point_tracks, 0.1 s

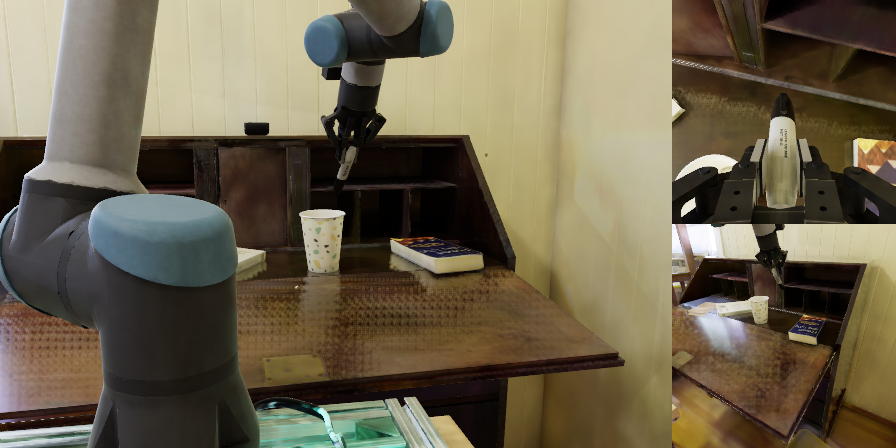R 24 -141 1094, -14 80 58, 91 -12 39, 19. Camera 280, 0 -98 -18
0: (358.1, 96.6, 1.024)
1: (339.0, 153.8, 1.086)
2: (356.8, 152.5, 1.101)

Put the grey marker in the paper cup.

0: (345.6, 84.8, 1.016)
1: (335.1, 148.0, 1.059)
2: (343.9, 147.3, 1.069)
